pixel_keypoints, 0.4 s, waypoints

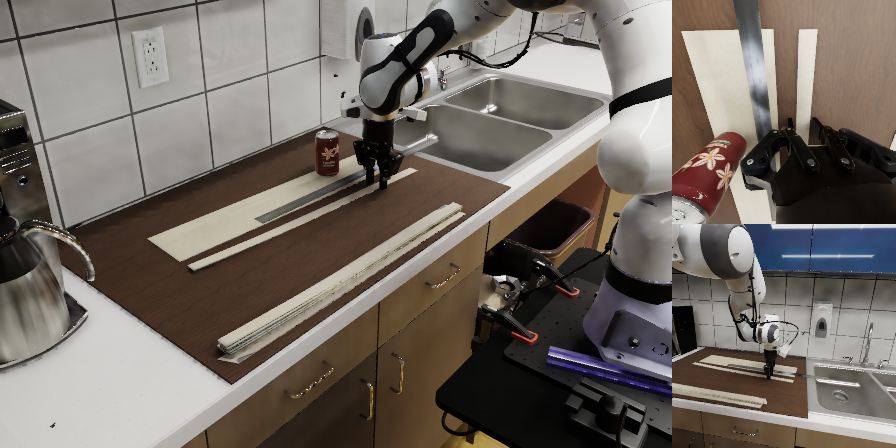R 96 -99 1533, 0 86 50, 70 36 -62, 38. Camera 881, 0 -87 -50

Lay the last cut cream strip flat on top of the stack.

R542368500537436492544440507
